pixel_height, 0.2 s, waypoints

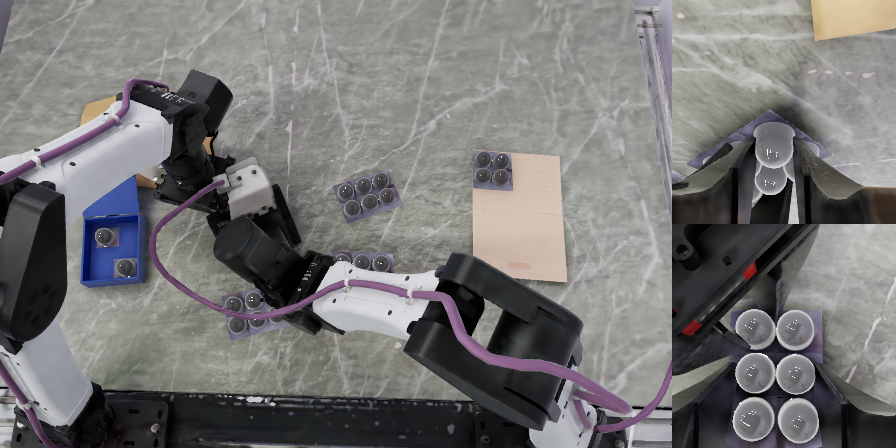R -116 801 280, -38 52 77, 89 -1 45, 50. L -150 804 304, 0 100 -2, 28 2 96, 23. Camera 833, 1 94 33, 100 -1 0

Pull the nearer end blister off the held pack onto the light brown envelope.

R251222033501501501495 L225195032501500501493
